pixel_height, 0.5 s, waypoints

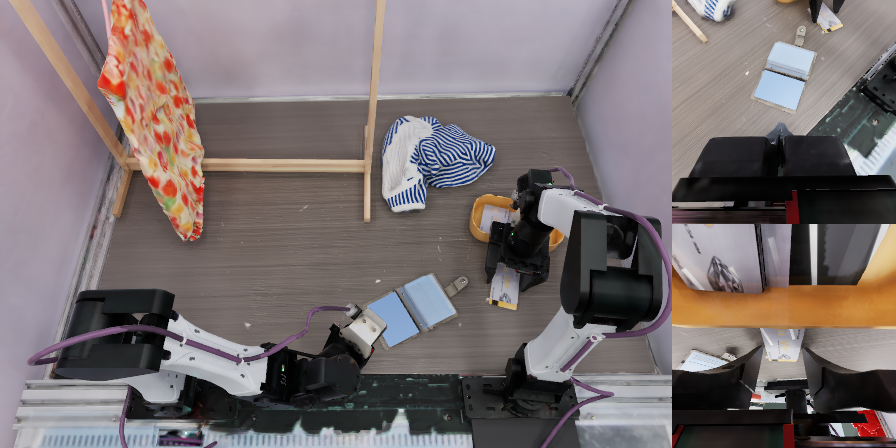R 323 945 404, -1 100 0, 97 1 -26, 64. L 30 902 261, 61 48 63, 72 0 -70, 0. Camera 960, -2 87 50, 100 3 0

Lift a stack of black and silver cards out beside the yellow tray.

R512265060500500501499 L365344057500501500500
